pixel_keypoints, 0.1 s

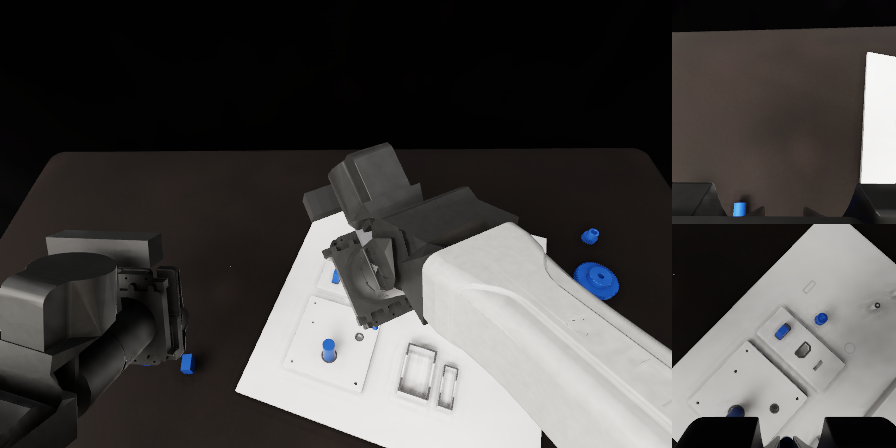R 47 112 493, -15 25 96, 91 -35 23, 9. L -206 120 496, 4 -25 97, 100 3 -3, 33. Camera 559, -1 -59 -80

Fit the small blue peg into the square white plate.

R555632525519640520533631517 L254766491339676496293673496
